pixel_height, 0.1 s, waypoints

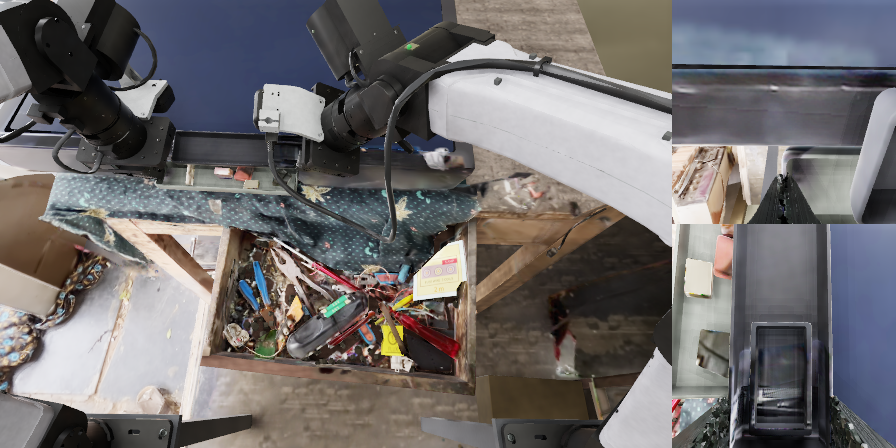R -43 423 317, -53 81 26, 4 -28 96, 47. L -253 448 299, 2 99 13, 100 -1 -6, 2. Camera 552, 0 90 43, 100 0 0

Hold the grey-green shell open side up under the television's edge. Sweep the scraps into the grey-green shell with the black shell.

R303149131501500501456 L159168105503500500498
